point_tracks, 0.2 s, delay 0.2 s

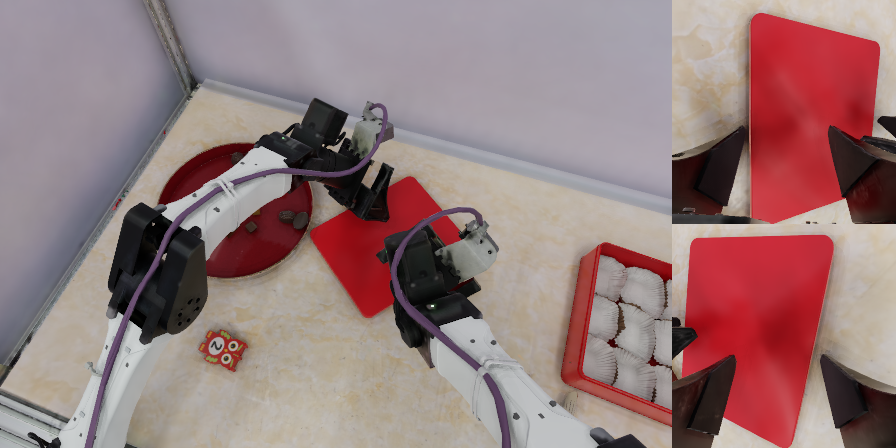R 140 76 756, 32 -29 90, 63 77 3, 89. L 66 -41 814, 74 19 64, 50 49 -72, 87. Camera 750, 0 -46 -89
0: (403.6, 297.7, 0.648)
1: (396.1, 243.3, 0.755)
2: (435.2, 291.2, 0.757)
10: (322.5, 187.0, 0.737)
11: (387.5, 215.8, 0.776)
12: (356.0, 190.2, 0.853)

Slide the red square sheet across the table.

0: (401.2, 297.9, 0.655)
1: (395.0, 243.7, 0.762)
2: (433.2, 291.6, 0.764)
10: (322.7, 190.2, 0.745)
11: (387.1, 219.5, 0.782)
12: (356.1, 193.2, 0.860)
